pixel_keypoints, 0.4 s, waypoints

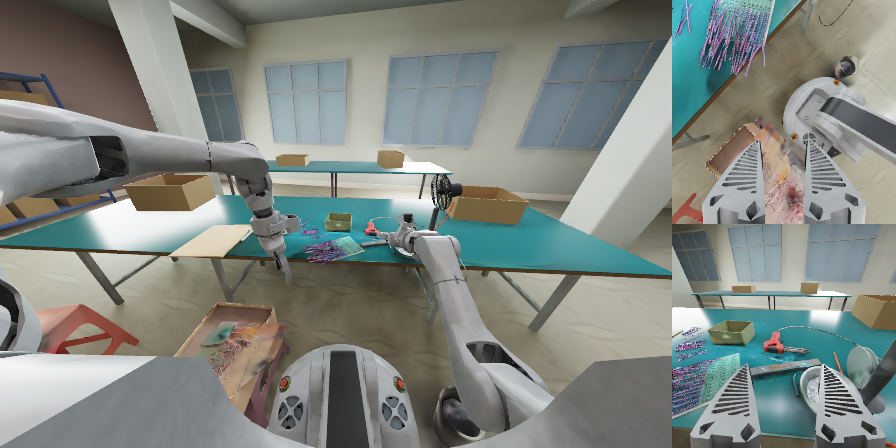R 260 51 877, 1 -3 100, 100 1 -1, 119. L -188 174 674, 9 86 51, 61 36 -71, 79. Base. Camera 572, 0 -89 -46

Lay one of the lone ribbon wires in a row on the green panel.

R564520500 L440533500455585494442561505 B520499500
